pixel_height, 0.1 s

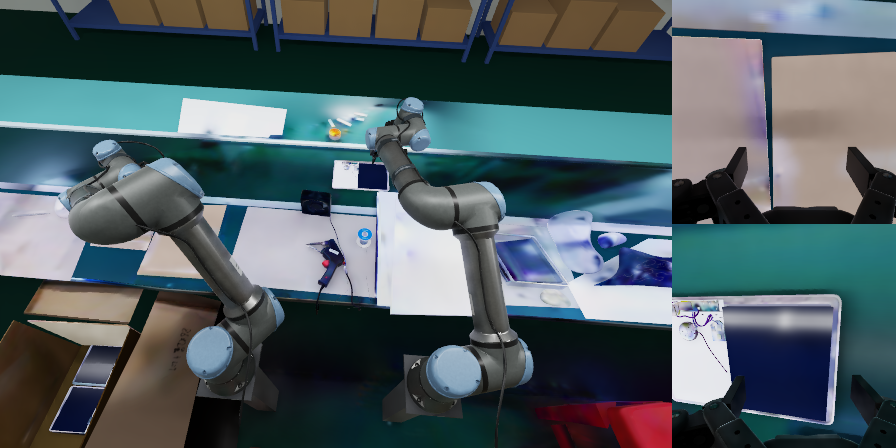R 222 1017 1022, -23 97 1, 97 23 -6, 87. L -662 1020 757, 12 99 -4, 99 -12 -4, 84. Camera 1079, 2 82 57, 100 -2 0

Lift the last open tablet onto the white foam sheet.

R383165062500500500501 L191189063502500499501
